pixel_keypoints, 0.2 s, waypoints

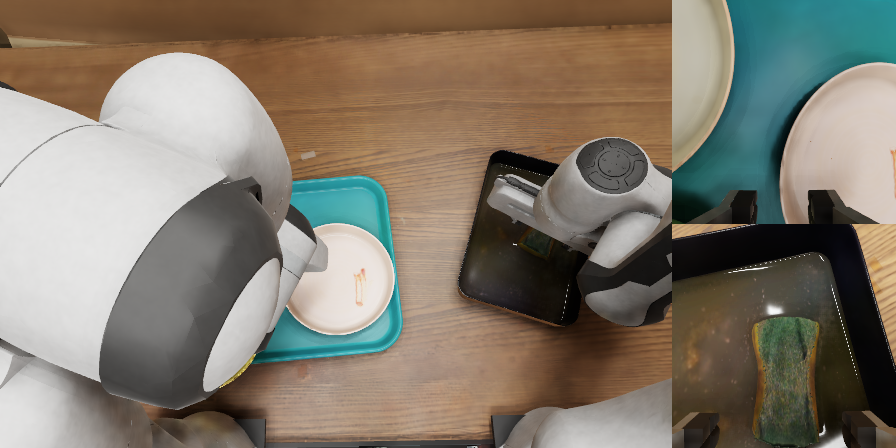R 327 11 892, 9 27 96, 86 47 -21, 70. L -97 72 885, 26 35 90, 96 -5 -26, 28. Camera 905, -3 -36 -93

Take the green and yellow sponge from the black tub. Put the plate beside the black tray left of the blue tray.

R730477501678489501734532501 L407530503452567504426568502
